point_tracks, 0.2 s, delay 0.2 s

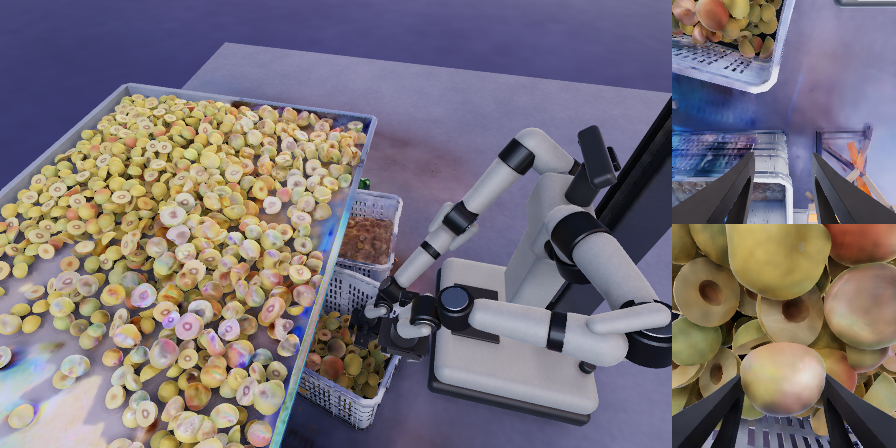R 79 373 1364, -22 77 60, -94 -32 7, 51. L 140 289 919, -1 67 74, 97 18 -15, 38. Camera 1399, 1 -68 -74
0: (369.5, 313.8, 1.292)
1: (370.2, 340.7, 1.361)
2: (349.7, 333.4, 1.367)
10: (406.2, 327.9, 0.830)
11: (412.1, 357.0, 0.915)
12: (386.1, 351.0, 0.924)

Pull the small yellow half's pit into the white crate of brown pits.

0: (369.5, 314.1, 1.290)
1: (370.2, 341.1, 1.359)
2: (350.5, 334.2, 1.364)
10: (406.2, 327.9, 0.830)
11: (412.4, 357.0, 0.915)
12: (385.8, 350.9, 0.924)
